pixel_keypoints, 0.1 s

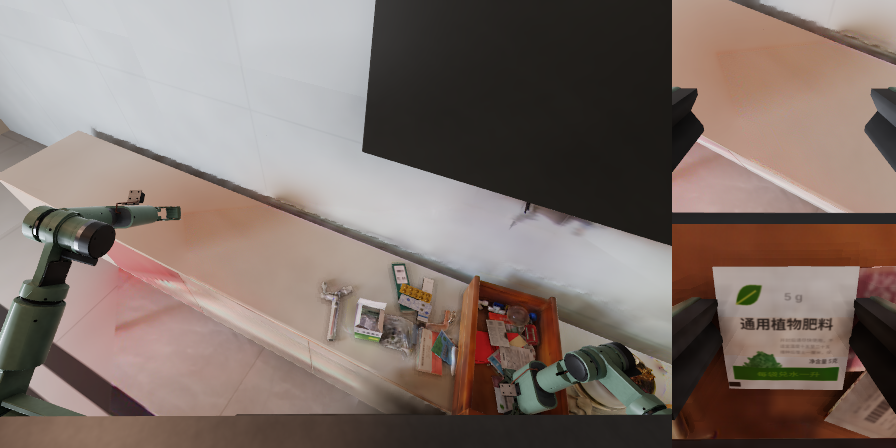R 465 483 875, -2 63 78, 13 -77 63, 61. L -450 -31 825, 1 -9 100, 100 -1 -1, 75. Base. Camera 1000, 1 -66 -75

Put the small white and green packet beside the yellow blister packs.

R693743480674782484668737479 L297487500 B500500500
